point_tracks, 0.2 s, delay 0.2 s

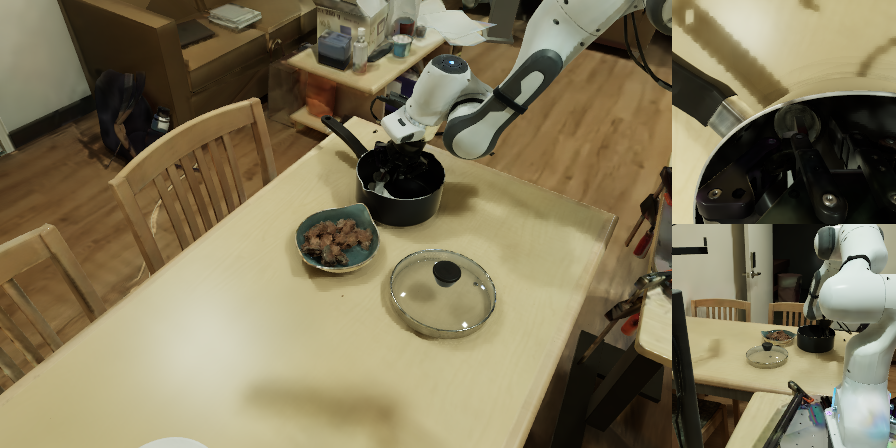R 132 -117 1245, -27 57 78, 94 33 8, 26. Camera 800, 2 -72 -69
0: (407.8, 143.2, 1.152)
1: (380.8, 173.6, 1.243)
2: (398.0, 180.0, 1.247)

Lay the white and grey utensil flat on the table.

0: (407.8, 143.0, 1.152)
1: (385.7, 175.1, 1.245)
2: (393.2, 177.9, 1.247)
